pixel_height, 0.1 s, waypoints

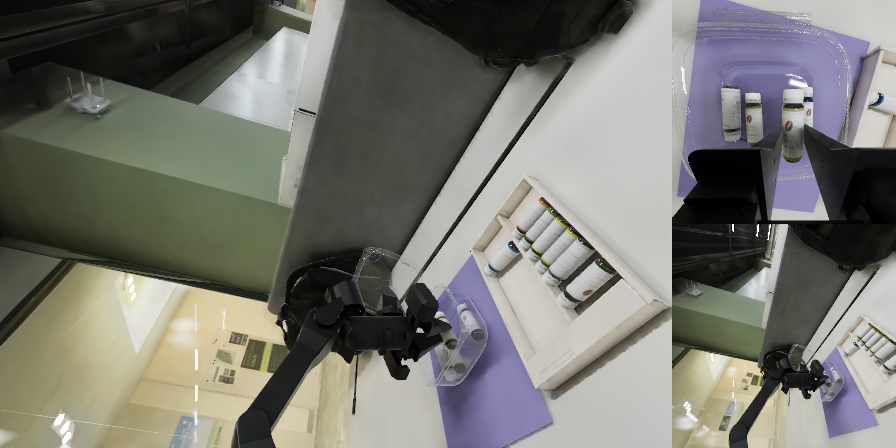R -384 324 427, 6 97 21, 100 -8 5, 20. Camera 390, -45 13 88, 29 96 0

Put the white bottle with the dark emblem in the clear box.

R455335041500499502494
